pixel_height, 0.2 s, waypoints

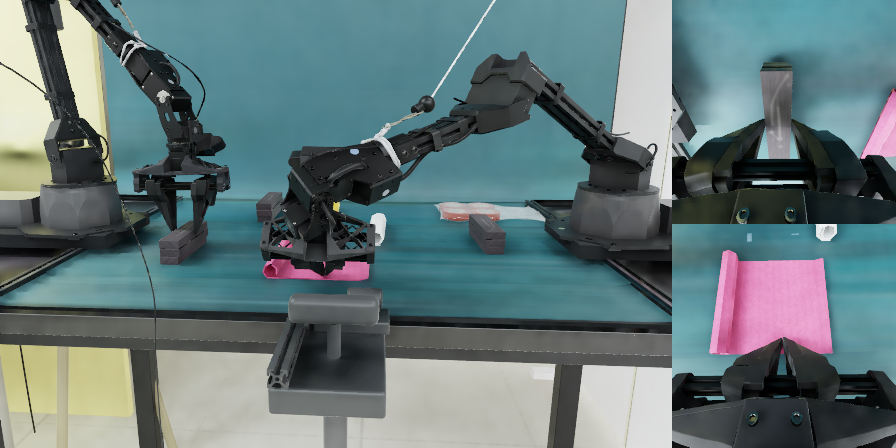R -17 250 760, 5 69 72, 100 1 -8, 0. L -253 219 894, 3 100 0, 100 -3 -10, 32. Camera 265, 0 23 97, 100 0 0

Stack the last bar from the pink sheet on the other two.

R326274006500500499500 L184228042501500502483
